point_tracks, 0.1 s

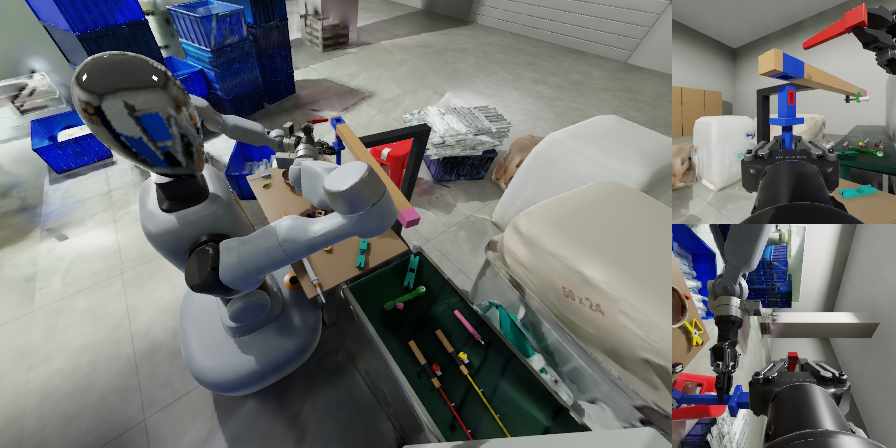R -94 -365 960, -1 -76 65, 0 -65 -76, 18. L 7 -301 1106, 91 26 -33, -41 69 -59, 20. Camera 1304, 0 -65 -76
0: (308.0, 141.8, 0.882)
1: (310.4, 128.1, 0.974)
2: (309.6, 118.4, 0.946)
10: (312.5, 147.1, 1.145)
11: (335.8, 154.4, 1.094)
12: (339.7, 149.3, 1.118)

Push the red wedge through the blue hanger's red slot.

0: (308.0, 141.8, 0.882)
1: (310.2, 125.9, 0.968)
2: (309.8, 120.7, 0.952)
10: (312.4, 144.8, 1.138)
11: (336.7, 150.7, 1.092)
12: (338.7, 148.2, 1.103)
